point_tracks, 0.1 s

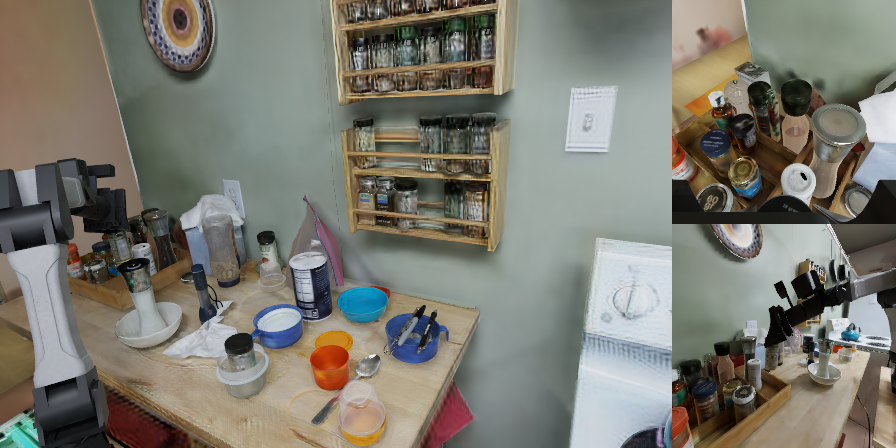R -568 16 1082, -5 10 99, 99 -9 6, 46. Camera 548, -9 -93 -36
0: (92.5, 225.5, 0.963)
1: (104.1, 231.3, 1.080)
2: (130.2, 229.0, 1.084)

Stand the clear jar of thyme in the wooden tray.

0: (95.4, 238.7, 0.993)
1: (110.4, 245.1, 1.111)
2: (132.3, 242.9, 1.112)
